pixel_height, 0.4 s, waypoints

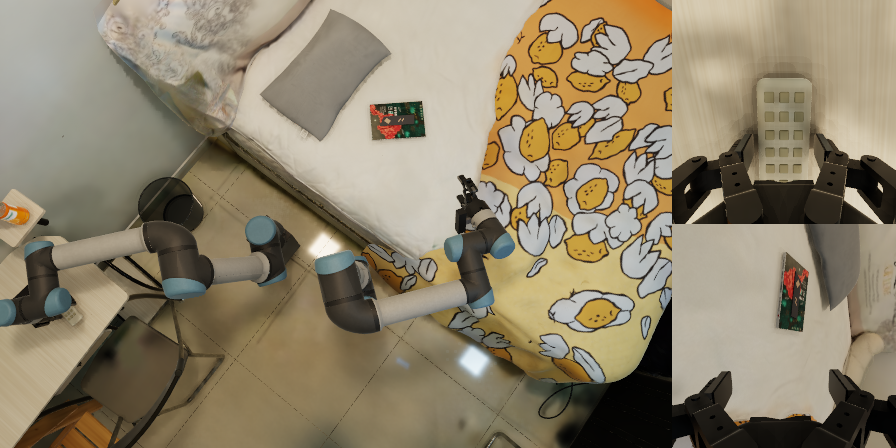R 423 1443 358, -24 57 78, -17 -82 55, 85. L -938 1536 -53, 1 100 0, 69 0 72, 54. Camera 1558, 0 99 16, 100 0 0

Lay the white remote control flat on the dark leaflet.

R460187114500500500501 L062309038500500500449
